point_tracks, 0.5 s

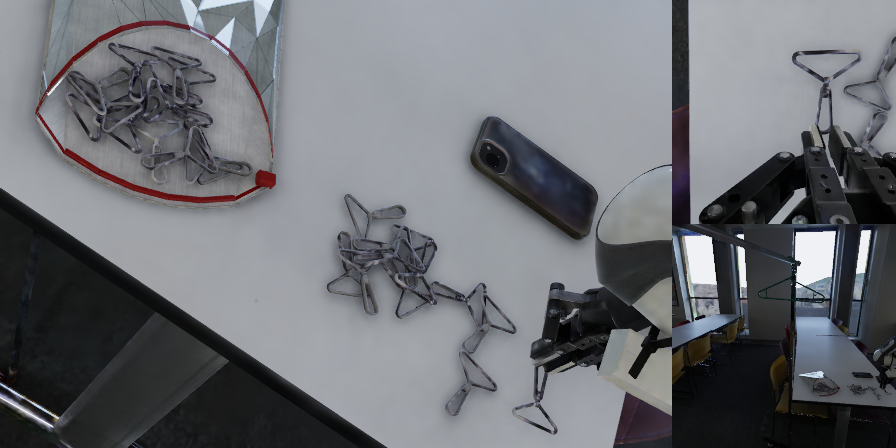R 192 119 901, -47 42 78, -85 -46 -27, 12. Camera 696, 47 -44 -76
0: (644.8, 309.9, 0.808)
1: (564.0, 364.5, 0.906)
2: (535.5, 349.4, 0.897)

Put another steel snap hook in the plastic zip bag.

0: (686.5, 291.6, 0.772)
1: (592.0, 350.4, 0.867)
2: (573.4, 340.4, 0.861)
